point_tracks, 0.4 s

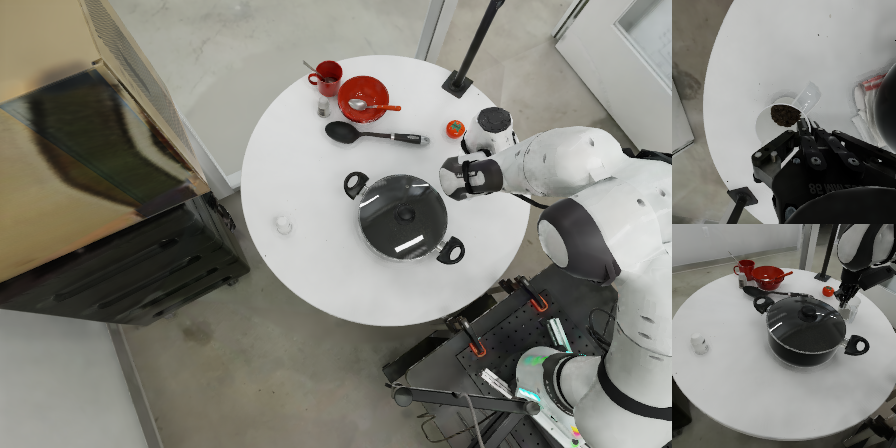R 375 -143 1184, 11 24 96, -90 44 -1, 3. Camera 1170, 0 -27 -96
0: (471.6, 159.7, 1.068)
1: (466.2, 174.2, 1.184)
2: (459.2, 177.6, 1.184)

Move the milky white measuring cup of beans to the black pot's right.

0: (472.4, 159.2, 1.071)
1: (465.3, 174.0, 1.187)
2: (459.3, 176.8, 1.187)
